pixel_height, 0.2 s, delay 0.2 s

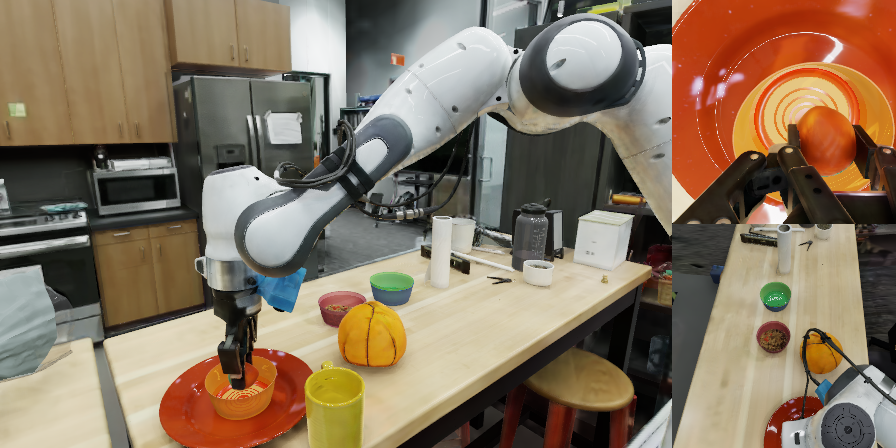R -163 401 575, -1 100 -1, -5 -1 -100, 41. Camera 463, 0 24 97, 100 2 0

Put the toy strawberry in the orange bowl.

R243384040501501499460
